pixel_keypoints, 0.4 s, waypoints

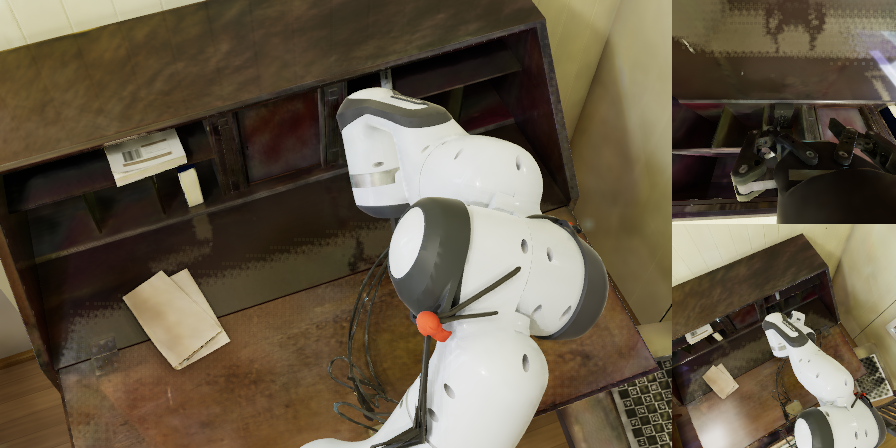R 81 -108 1390, -27 -9 96, -92 31 -23, 88. Camera 1198, -1 -56 -83

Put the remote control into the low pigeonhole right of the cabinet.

R568417491571401491519428493
